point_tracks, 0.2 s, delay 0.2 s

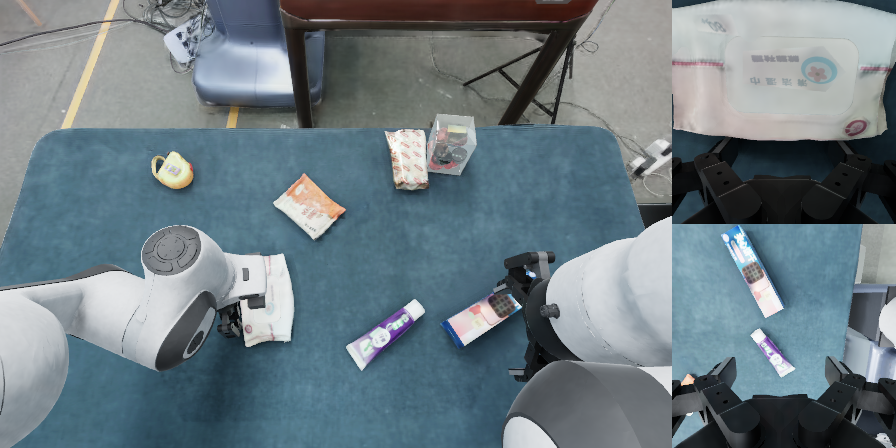R 207 125 443, -2 36 93, 4 93 -36, 85. L -200 158 757, 0 39 92, 13 91 -39, 85. Camera 770, 0 -39 -92
0: (573.2, 316.8, 0.331)
1: (502.4, 285.6, 0.462)
2: (520.6, 377.6, 0.424)
10: (220.3, 288.8, 0.646)
11: (237.8, 329.0, 0.737)
12: (236.3, 277.3, 0.777)

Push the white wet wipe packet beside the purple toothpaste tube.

10: (248.6, 287.0, 0.648)
11: (262.6, 327.3, 0.738)
12: (259.7, 275.8, 0.779)
